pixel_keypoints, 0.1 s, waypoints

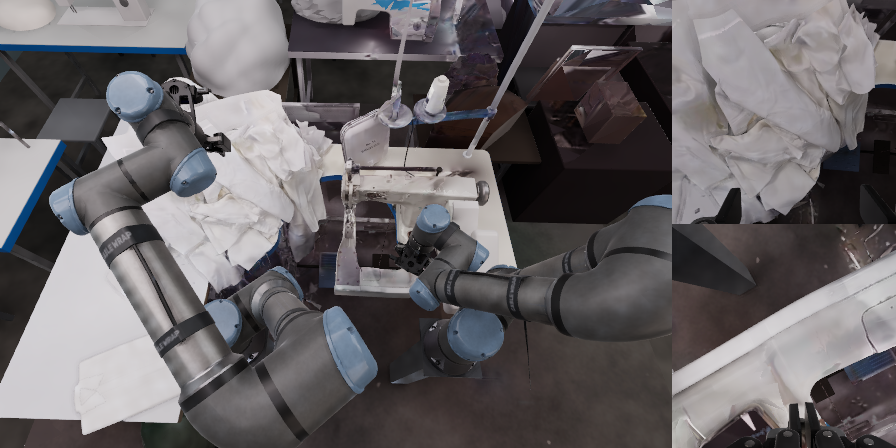R 246 133 1114, 0 48 88, -87 -44 24, 7. L -314 -171 814, -3 7 100, 100 -6 3, 81. Camera 1166, 0 -48 -88

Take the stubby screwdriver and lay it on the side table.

R560515439557539450551538446 L381390581409419568379437555
